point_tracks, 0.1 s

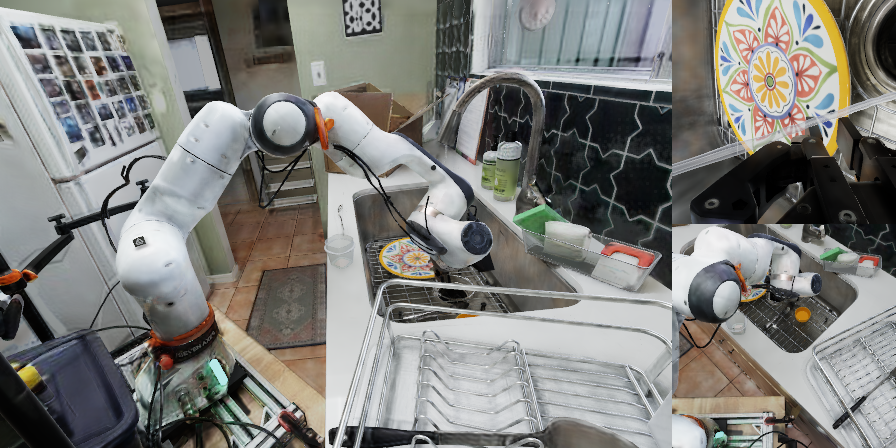R 294 123 999, 3 28 96, 14 95 -28, 20. Camera 697, -12 -89 -44
0: (444.8, 257.7, 0.883)
1: (431.8, 258.3, 1.004)
2: (434.7, 271.3, 0.993)

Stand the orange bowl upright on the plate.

0: (444.8, 257.2, 0.882)
1: (431.6, 257.9, 1.003)
2: (434.8, 271.0, 0.991)
